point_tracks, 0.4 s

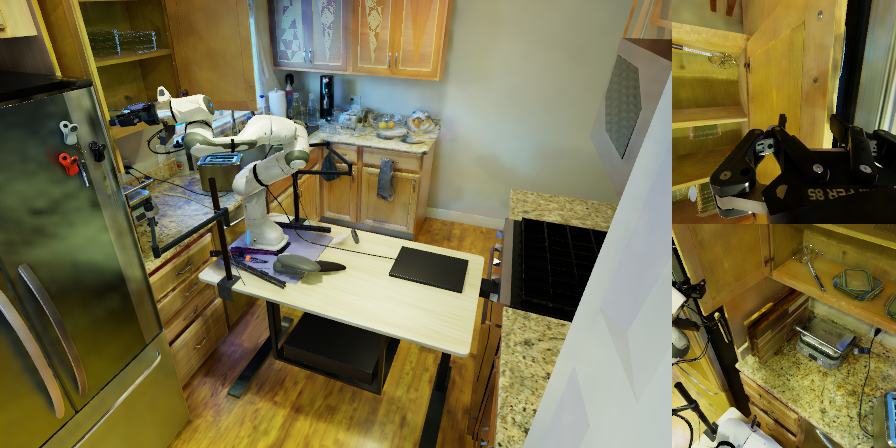R -785 -369 1434, -99 15 2, 6 51 -86, 54. Camera 1090, 0 -86 -50
0: (148.5, 115.2, 1.432)
1: (119.7, 117.6, 1.466)
2: (111.1, 123.5, 1.402)

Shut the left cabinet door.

0: (157.2, 107.6, 1.490)
1: (131.0, 111.4, 1.532)
2: (122.4, 116.9, 1.468)
